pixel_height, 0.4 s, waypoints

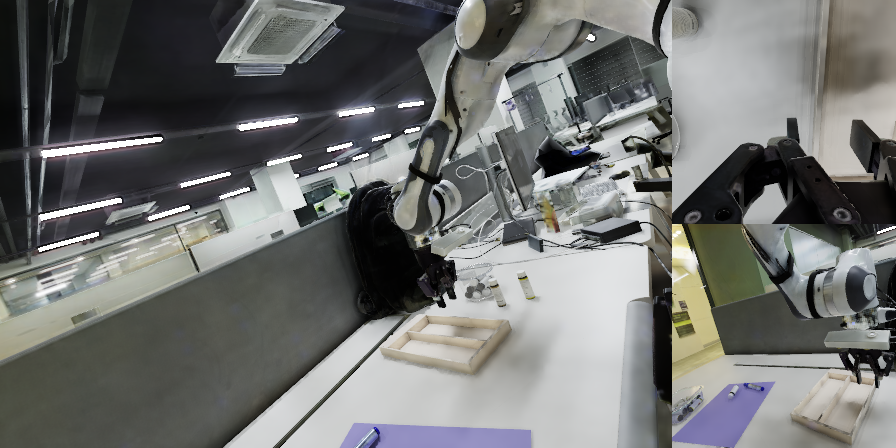R 183 349 895, -1 100 1, -82 0 -57, 40. Camera 425, -2 5 100, 92 39 0

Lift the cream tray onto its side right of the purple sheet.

R449307057499498498501
